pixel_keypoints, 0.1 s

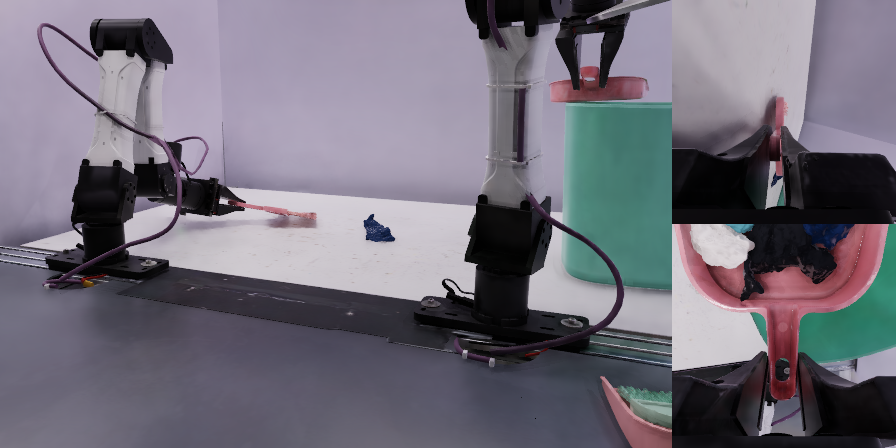R 362 -208 816, 24 82 52, 86 6 -50, 25. L -214 -42 1246, 56 13 82, 17 -98 4, 8. Camera 280, 0 -97 -23

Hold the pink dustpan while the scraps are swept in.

R737180541737307516751307526 L361458497404465496402478496
